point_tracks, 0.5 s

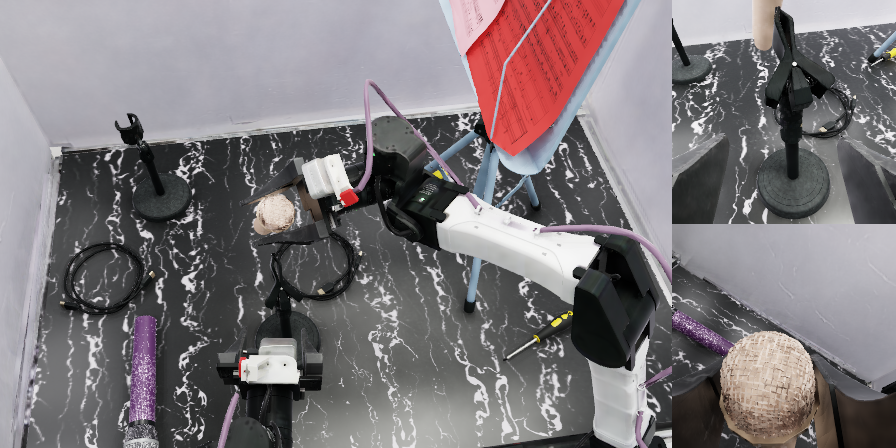R -102 -5 817, -92 30 -23, -32 -95 2, 48. L -85 153 856, -1 -87 50, 100 2 5, 76. Camera 991, 1 -57 -82
0: (342.3, 193.4, 0.845)
1: (265.7, 244.8, 0.817)
2: (249.5, 195.6, 0.818)
10: (270.3, 425.6, 0.796)
11: (309.4, 335.8, 0.859)
12: (238.7, 335.2, 0.854)

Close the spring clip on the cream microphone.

0: (342.3, 193.4, 0.845)
1: (260.7, 229.6, 0.817)
2: (254.5, 210.9, 0.818)
10: (295.2, 409.7, 0.812)
11: (323.5, 319.0, 0.873)
12: (253.2, 325.5, 0.865)
